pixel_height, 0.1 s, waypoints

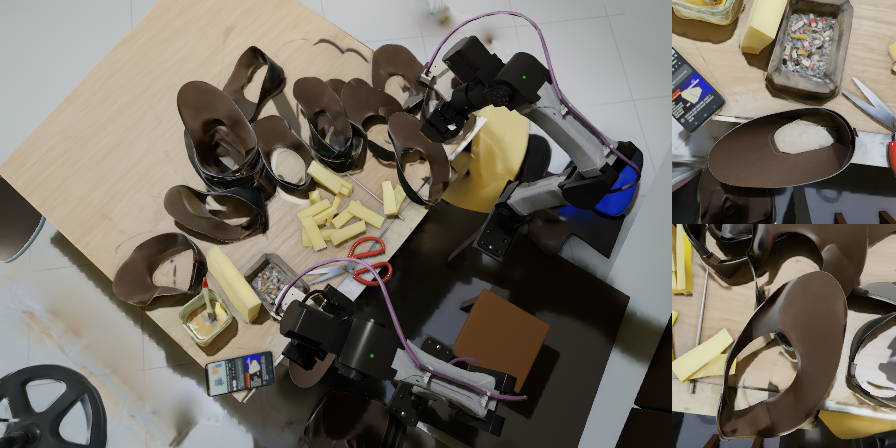R 217 971 508, -38 90 20, 53 4 84, 93. L -50 956 67, -38 89 24, 55 1 84, 93. Camera 1251, 0 97 26, 100 0 0

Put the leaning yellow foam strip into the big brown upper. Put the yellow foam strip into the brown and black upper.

R427130246500523501497 L307300260496506497496
